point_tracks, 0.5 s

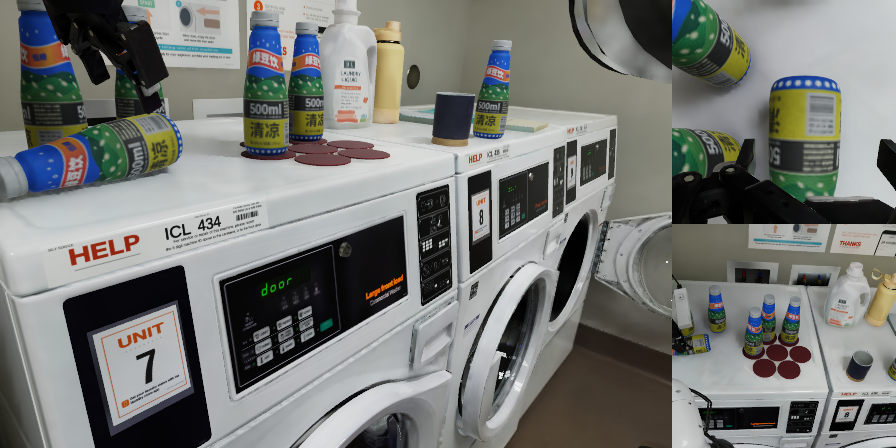R -246 -151 533, -2 63 78, 82 46 -35, 85. Camera 145, 5 -94 -33
0: (85.4, -8.5, 0.439)
1: (99.1, 80.8, 0.551)
2: (157.4, 112.7, 0.515)

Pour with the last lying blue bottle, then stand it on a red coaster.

0: (76.4, -12.2, 0.430)
1: (90.9, 78.9, 0.541)
2: (147.1, 113.9, 0.504)
